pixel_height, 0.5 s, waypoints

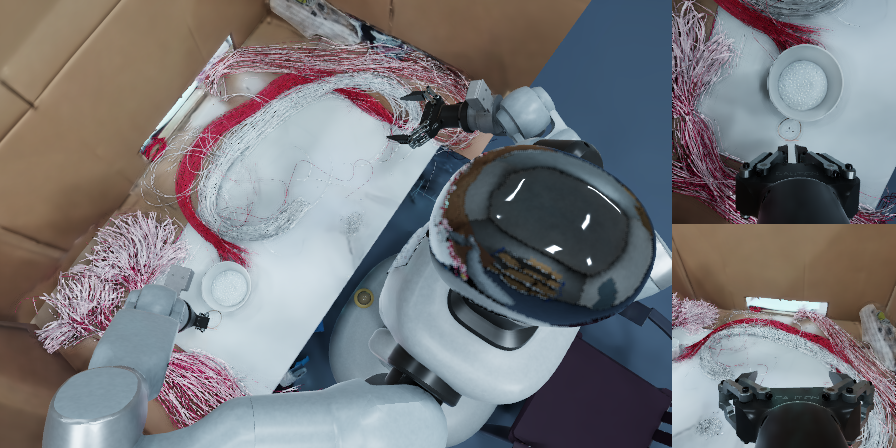R 121 999 513, -79 56 26, 33 2 94, 101. L -327 1143 66, 0 100 0, 98 0 -22, 12. Camera 1230, -1 97 25, 100 1 0

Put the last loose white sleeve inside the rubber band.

done
